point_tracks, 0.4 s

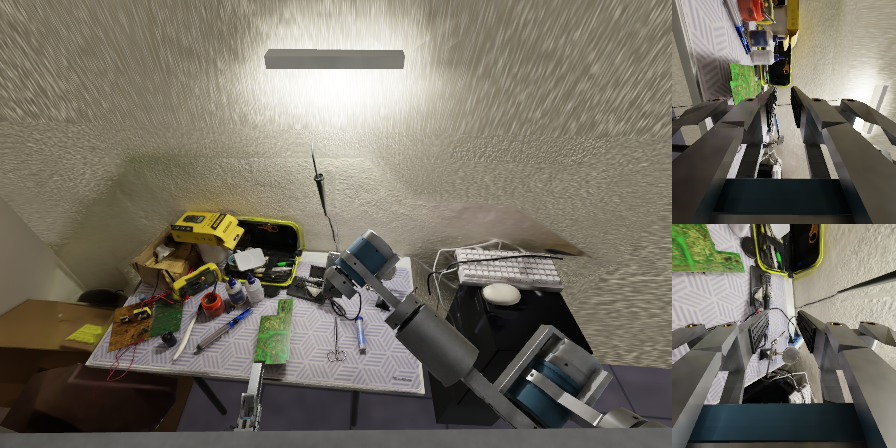R -15 128 860, -6 10 99, 16 -98 11, 38. L -191 361 775, -3 -62 78, -2 -78 -62, 19. Base. Camera 953, -1 -73 -69
0: (332.9, 274.3, 0.741)
1: (328.7, 282.5, 0.857)
2: (332.3, 260.8, 0.863)
10: (248.3, 428.3, 0.681)
11: (256.0, 368.8, 0.763)
12: (258.7, 376.7, 0.787)
base: (0.000, 0.000, 0.000)

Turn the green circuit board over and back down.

0: (332.9, 280.5, 0.757)
1: (328.8, 287.5, 0.873)
2: (332.2, 266.5, 0.879)
10: (250.6, 430.7, 0.699)
11: (257.8, 372.3, 0.781)
12: (260.4, 379.8, 0.805)
